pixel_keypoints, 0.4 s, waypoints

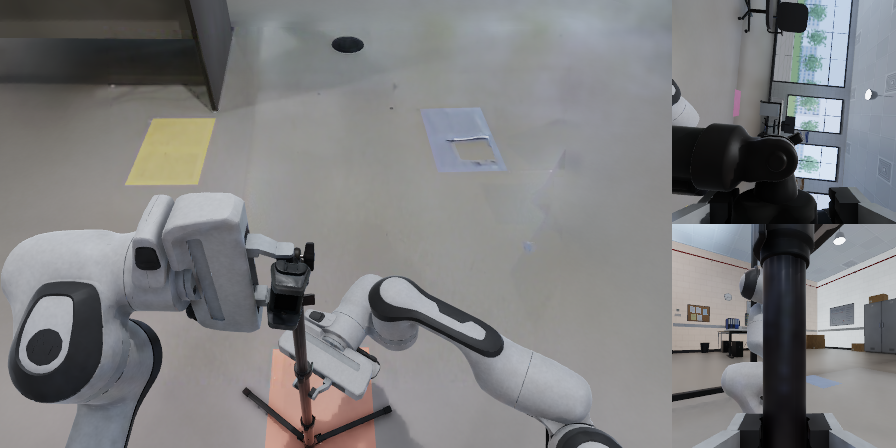R -58 319 833, -53 64 -55, -84 -42 33, 22. L -56 54 473, 100 2 1, 2 -71 -71, 51. Camera 1288, 1 -63 -77

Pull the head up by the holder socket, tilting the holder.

R501674500472750505465742496 L343575499449544497453607504
